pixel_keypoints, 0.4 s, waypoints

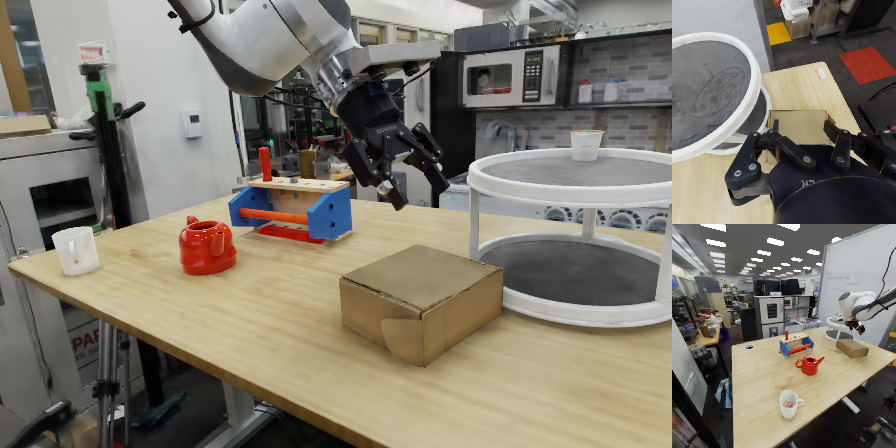R 115 -35 573, 50 83 -23, -75 28 -59, 80. Camera 326, -8 -95 -30

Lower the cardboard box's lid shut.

R536346497604444493556466496
